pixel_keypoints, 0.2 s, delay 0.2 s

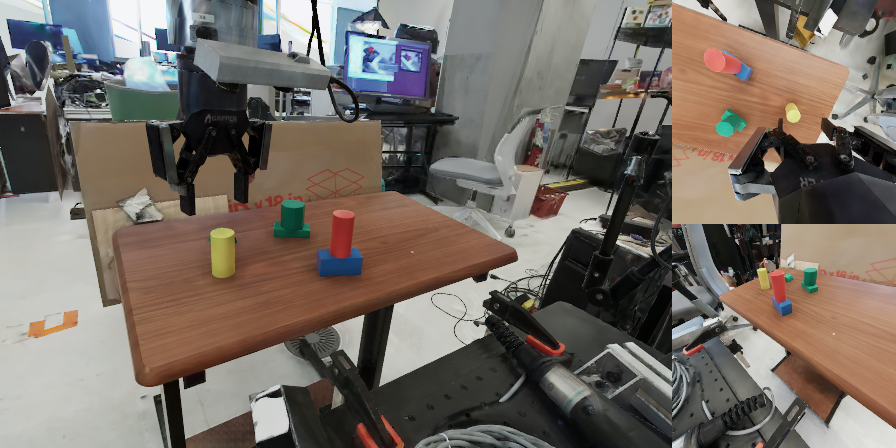R -147 -25 448, -11 92 38, -64 23 -73, 65. Camera 274, 9 -91 -40

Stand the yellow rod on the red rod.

R380315513411456511354476523
